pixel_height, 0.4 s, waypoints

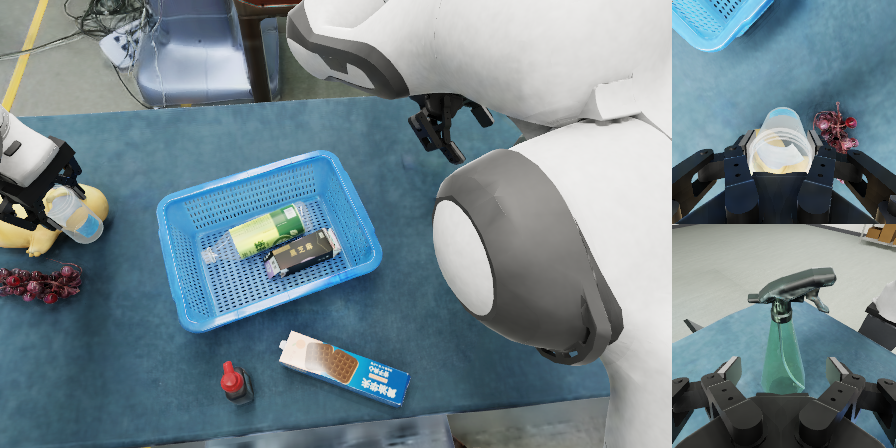R 216 528 426, 65 58 -50, -61 0 -80, 85. L -431 598 344, 2 100 2, -39 3 -92, 51. Camera 766, 1 88 47, 100 -1 0

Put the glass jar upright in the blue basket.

R473140238500500500499 L059210180497500502460
